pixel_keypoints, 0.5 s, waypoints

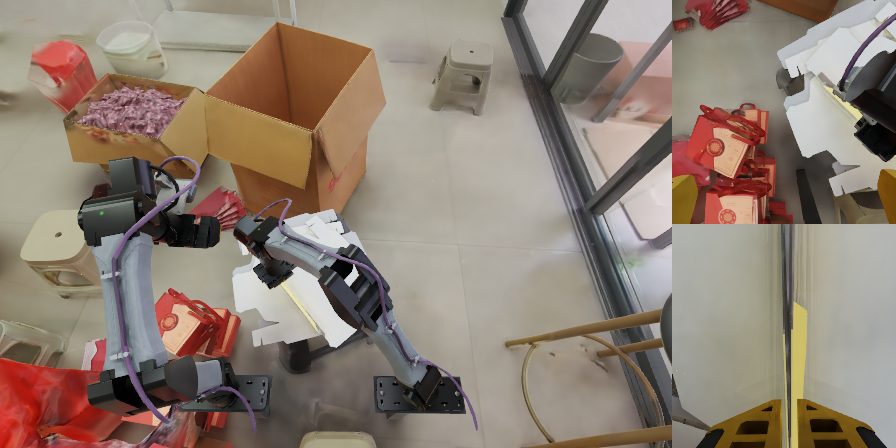R -152 150 959, -2 52 85, 77 -53 35, 3. L -308 16 738, 4 11 99, 100 5 -5, 92. Camera 1435, -1 -54 -84

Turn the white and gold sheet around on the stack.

R444529534447561533453561524 L323503500381513500327509500
